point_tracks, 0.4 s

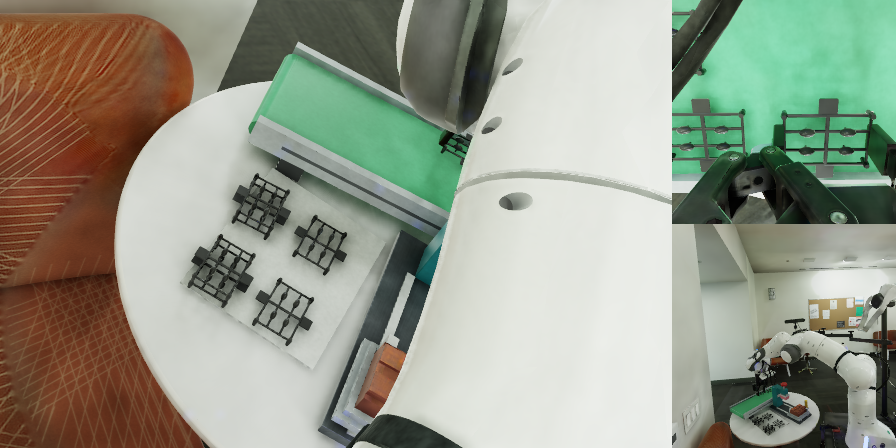R 161 -89 1084, -41 60 69, -88 -45 -13, 62. Camera 702, 40 -60 -69
0: (523.5, 80.2, 1.002)
1: (497.8, 166.1, 1.090)
2: (439.3, 134.9, 1.079)

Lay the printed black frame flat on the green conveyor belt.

0: (519.2, 82.9, 1.008)
1: (480.5, 160.7, 1.094)
2: (451.0, 145.2, 1.088)
